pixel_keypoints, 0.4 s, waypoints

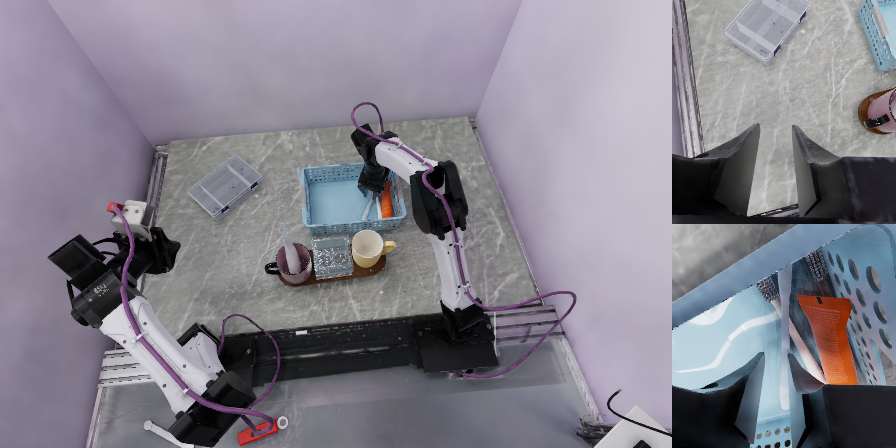R 109 -97 1086, 10 25 96, 93 33 -18, 23. L -370 42 755, 14 -54 83, 99 11 -9, 34. Camera 940, -2 -47 -88

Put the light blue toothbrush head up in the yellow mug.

R536430489531450489542456490 L299583501346531500321526501
